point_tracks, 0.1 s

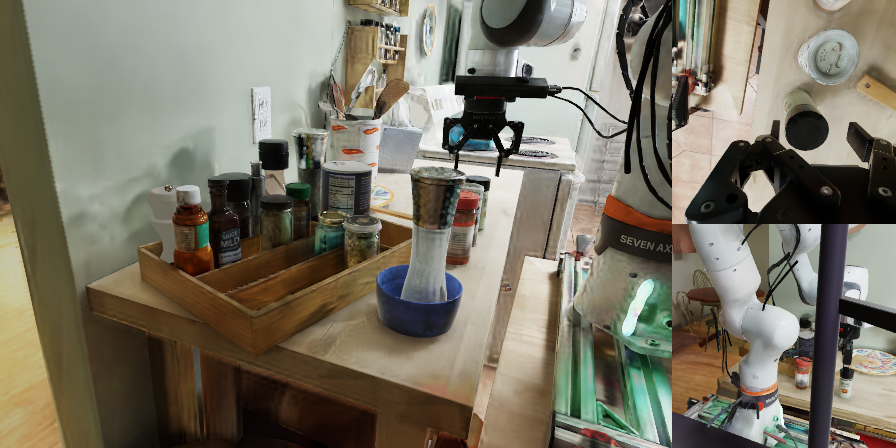R 269 -100 836, -2 94 34, -97 -10 23, 72. Camera 301, 3 -94 -34
0: (484.8, 107.6, 0.795)
1: (501.5, 173.9, 0.825)
2: (451.4, 170.2, 0.846)

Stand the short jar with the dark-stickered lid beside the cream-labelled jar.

0: (469.8, 87.9, 0.737)
1: (486.9, 159.4, 0.774)
2: (434.4, 156.9, 0.780)
